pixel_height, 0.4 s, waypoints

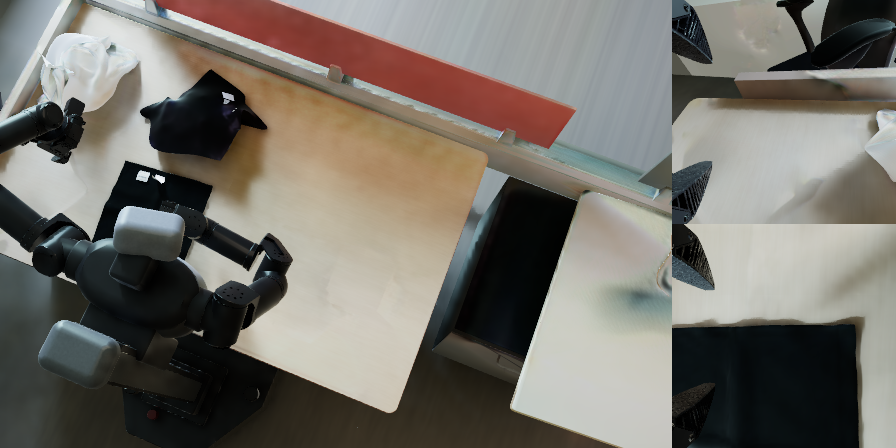R -469 2348 643, 5 99 15, -95 0 32, 89. L -917 2207 843, -67 74 6, 71 66 -25, 92. Camera 2409, 0 96 27, 100 0 0

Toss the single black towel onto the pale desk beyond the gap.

R190232034501500500457 L036152202500500500499
